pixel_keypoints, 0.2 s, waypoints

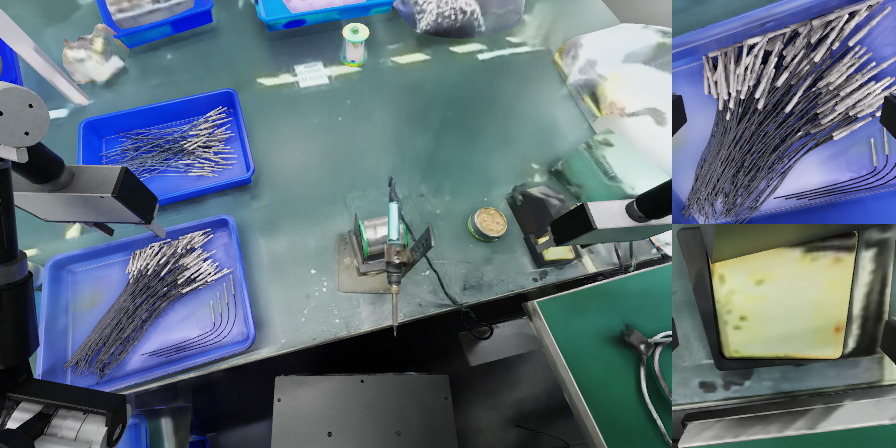R 451 43 623, -1 38 93, 100 -7 4, 82. L -344 12 536, -1 42 91, 100 2 0, 82. Camera 638, 0 -39 -92

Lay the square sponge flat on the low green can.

R771502521698538518747533517 L249458500329512500269510500
